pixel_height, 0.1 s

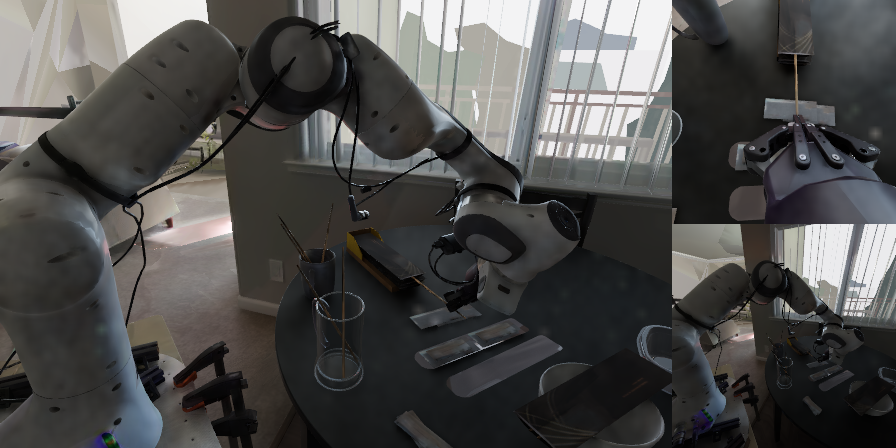R 264 504 721, -25 82 52, 90 0 43, 4. Camera 562, 0 39 92, 100 -1 0

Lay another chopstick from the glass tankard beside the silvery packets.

R451304058499500499496
